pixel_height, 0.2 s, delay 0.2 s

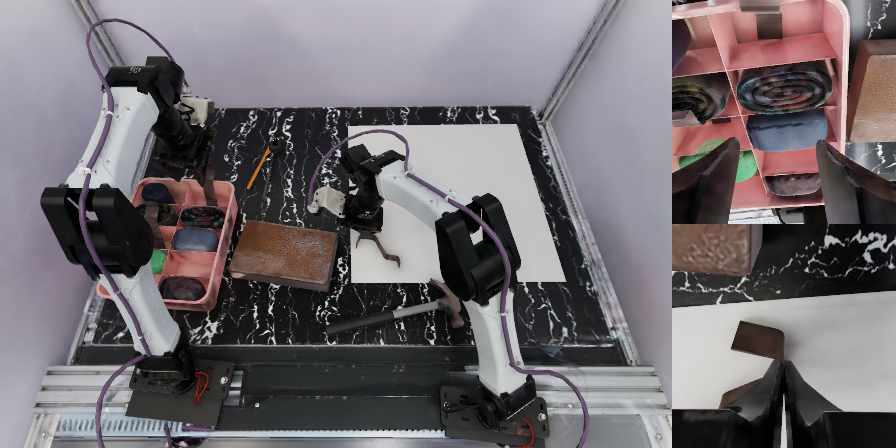R 56 819 457, -26 96 2, 9 0 100, 2. L -317 666 512, 3 98 19, 98 1 -21, 52. Camera 852, -1 86 51, 100 1 0

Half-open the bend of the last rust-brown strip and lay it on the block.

R366232048498501500498 L217181218519581506501
